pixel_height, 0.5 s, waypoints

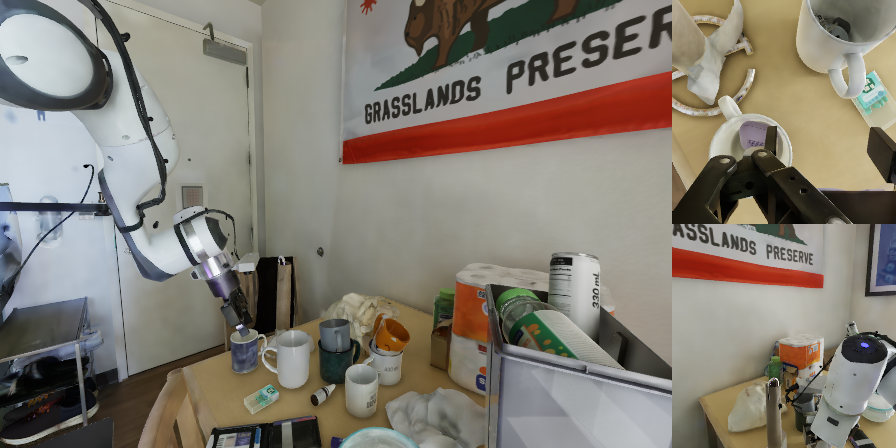R -237 370 697, 40 92 5, 18 -3 -98, 67. Camera 517, 0 12 99, 100 -1 0

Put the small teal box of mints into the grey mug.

R244385066500431508501
